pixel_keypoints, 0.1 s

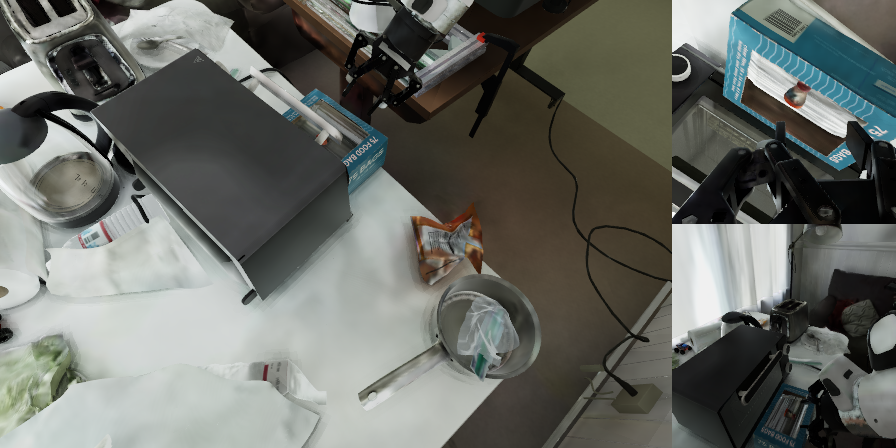R 42 -224 661, -56 56 60, 81 53 25, 53. Camera 623, 1 -45 -89

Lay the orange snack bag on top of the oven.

R586245510521305490552347502
